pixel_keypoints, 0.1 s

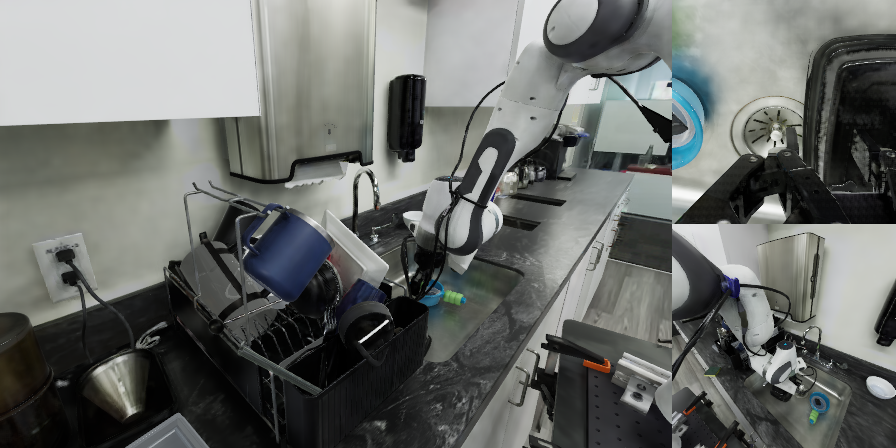R 228 202 925, -11 90 43, -55 31 -78, 45. Camera 472, -1 -94 -34

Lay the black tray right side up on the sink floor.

R585557484575600494565619484
